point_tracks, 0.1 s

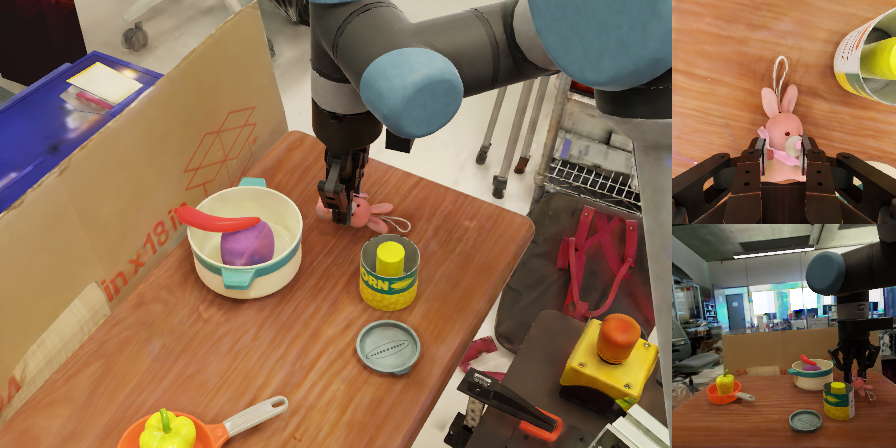R 12 -26 990, 0 70 72, -30 68 -66, 26. Camera 730, 0 -70 -72
0: (347.7, 119.4, 0.904)
1: (352.2, 188.2, 1.005)
2: (340.5, 214.8, 0.975)

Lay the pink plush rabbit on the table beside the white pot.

0: (347.6, 111.3, 0.897)
1: (349.1, 188.8, 0.989)
2: (343.8, 200.6, 0.976)
